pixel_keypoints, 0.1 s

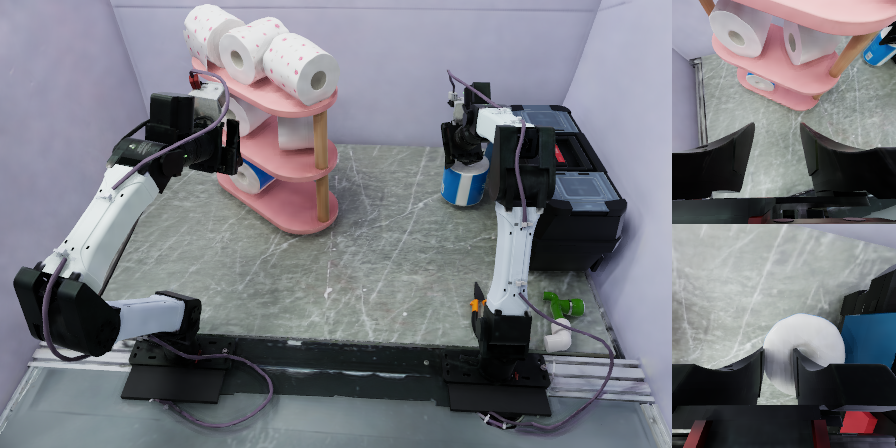R 302 -158 1280, -9 11 99, 99 -9 10, 34. L -222 -136 985, 27 -29 92, 96 21 -21, 63. Camera 884, 0 -72 -69

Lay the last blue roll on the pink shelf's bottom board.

R634386497614403499621402496 L356414500409403499369392500
